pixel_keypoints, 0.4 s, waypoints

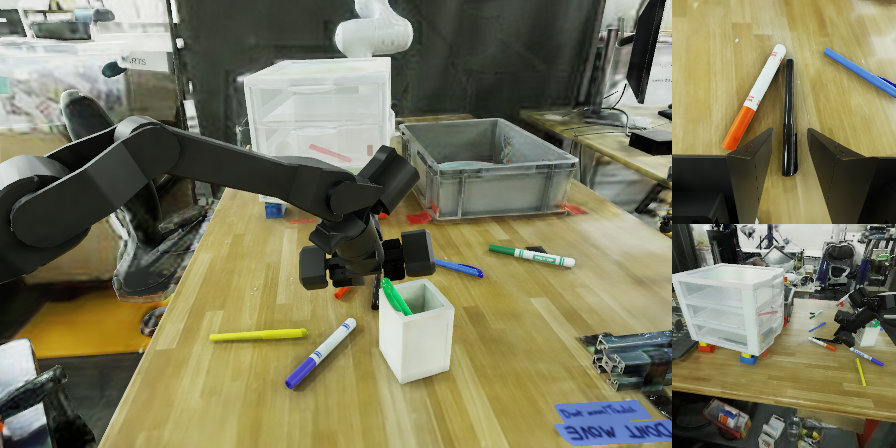R 58 85 644, 25 47 85, 97 -15 -20, 31. Camera 401, -5 -89 -45

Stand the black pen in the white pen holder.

R525550524522599521557593520
